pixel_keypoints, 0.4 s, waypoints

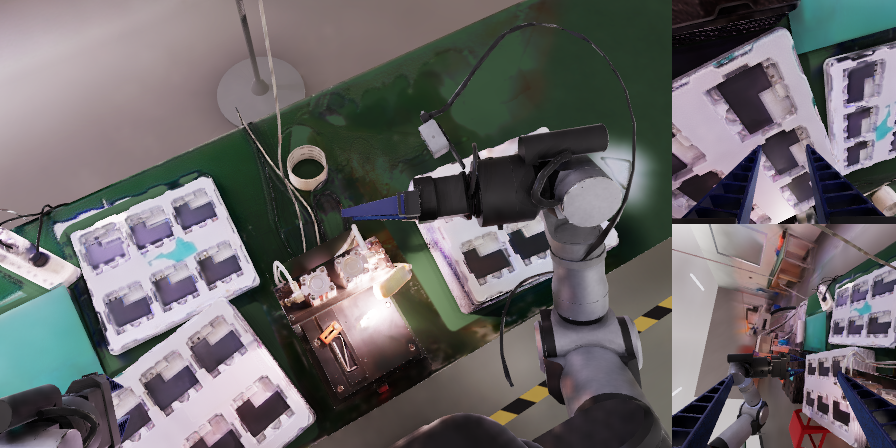R 25 -14 657, -98 7 16, 16 3 99, 103. L -351 293 786, -7 16 99, -27 -95 13, 46. Camera 997, 0 -35 -94

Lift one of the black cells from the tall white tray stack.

R597479486509481442507530443 L243803510270775506290822497
